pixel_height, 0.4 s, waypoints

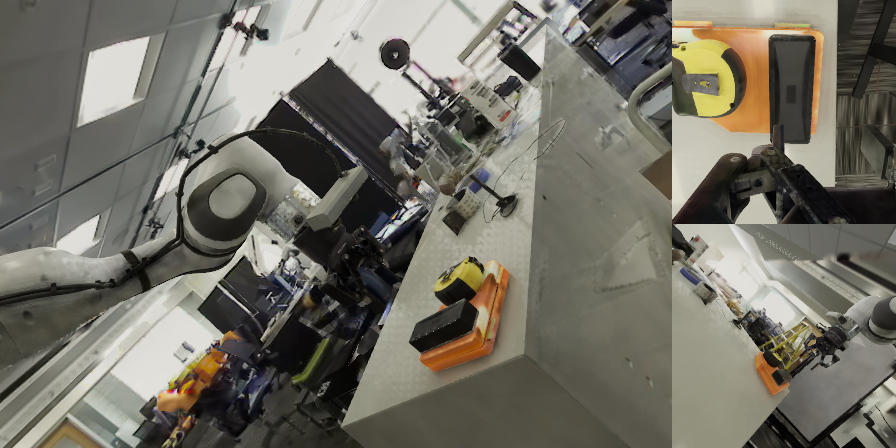R -85 179 646, 0 100 3, -64 2 -76, 60. Camera 345, -9 7 99, 66 75 0

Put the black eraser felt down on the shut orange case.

done
